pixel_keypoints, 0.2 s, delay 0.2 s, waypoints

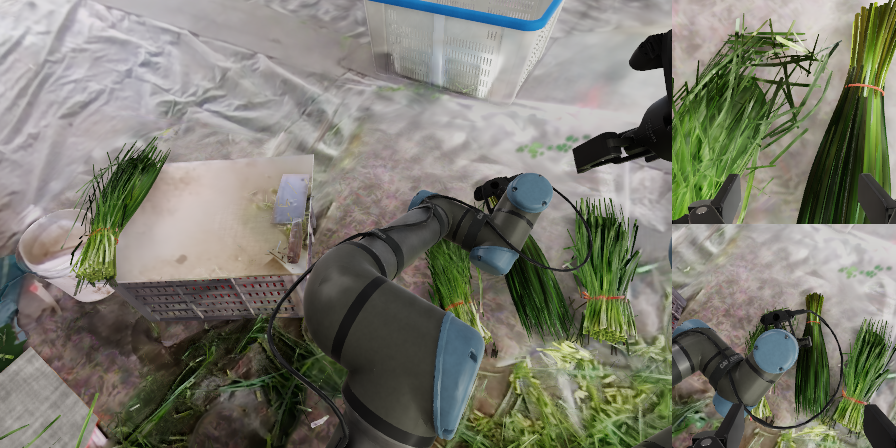R 377 -86 565, 6 14 99, 99 -16 -4, 88. L 400 31 1045, 15 27 95, 93 -36 -4, 87. Camera 1046, -11 -59 -80

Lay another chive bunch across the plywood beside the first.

L695517538711528520664538542
